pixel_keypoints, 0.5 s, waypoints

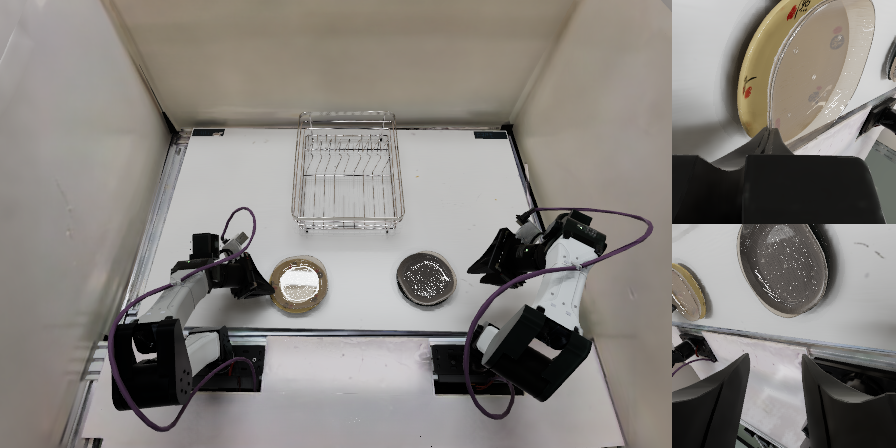R 332 111 851, -46 10 88, 77 55 34, 40. L -173 166 951, 64 10 77, 71 -47 -53, 3. Camera 952, -1 -51 -86

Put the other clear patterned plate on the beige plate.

R691573499635563500651580497 L394600501435596503432598499
